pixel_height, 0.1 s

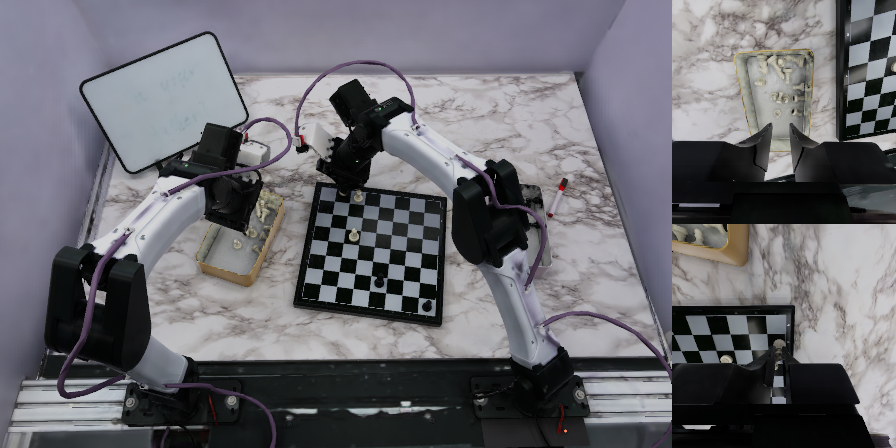R 20 899 589, -46 88 7, 14 -1 99, 13. L -180 861 480, 16 91 39, 93 -1 -36, 29. Camera 953, 1 88 48, 100 -1 0

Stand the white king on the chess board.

R343188045498500498487 L239221092500500500501
